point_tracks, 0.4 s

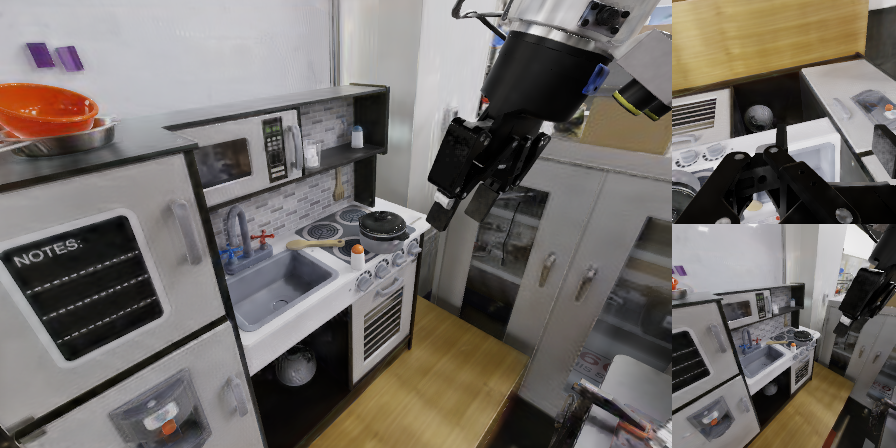R 127 -8 339, -27 80 53, -79 13 -60, 66. Camera 732, -4 -87 -48
0: (524.7, 101.1, 0.276)
1: (479.4, 212.1, 0.365)
2: (432.8, 221.9, 0.313)

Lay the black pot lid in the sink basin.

0: (490.2, 116.1, 0.341)
1: (456.4, 204.5, 0.432)
2: (420.1, 214.4, 0.383)
